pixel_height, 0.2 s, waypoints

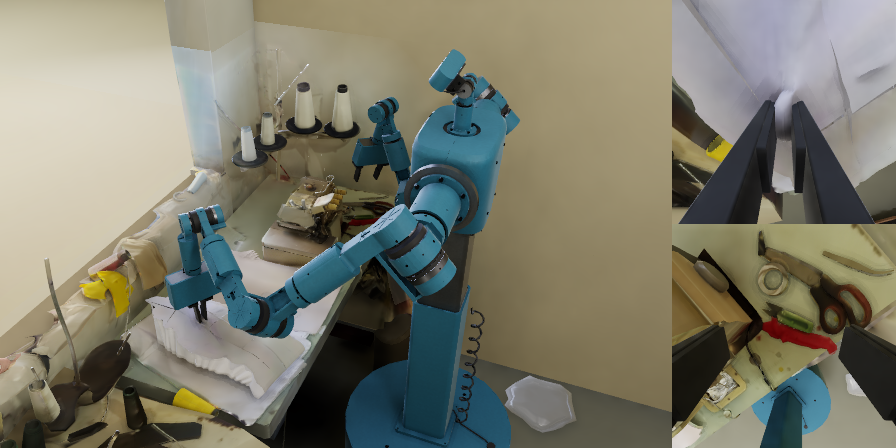R 107 1154 1983, -23 96 14, 88 15 45, 72. L -362 1191 1301, 2 100 -1, 82 -1 57, 9. Camera 1332, 0 56 83, 100 0 0

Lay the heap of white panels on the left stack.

R366176178 L200318131502501501491
